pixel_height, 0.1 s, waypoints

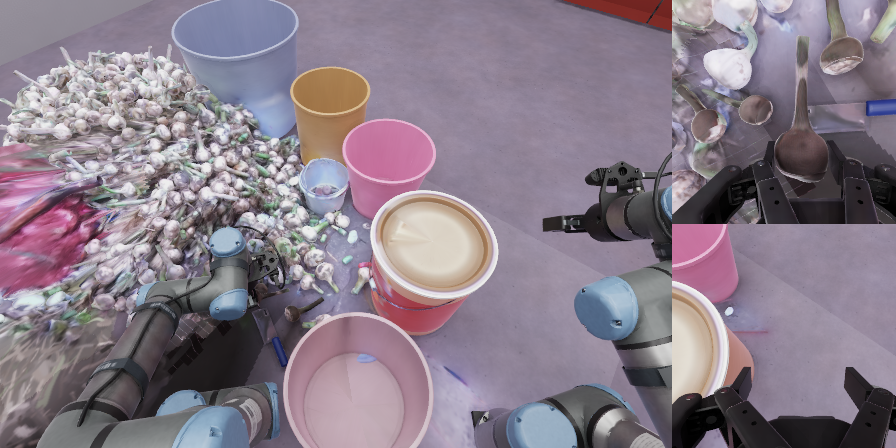R 493 647 442, 2 87 50, 100 -1 -2, 87. L -252 984 425, 0 100 0, 37 0 -93, 51. Camera 1083, -1 82 57, 100 1 0

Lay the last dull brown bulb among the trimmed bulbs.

L275297049500525500460
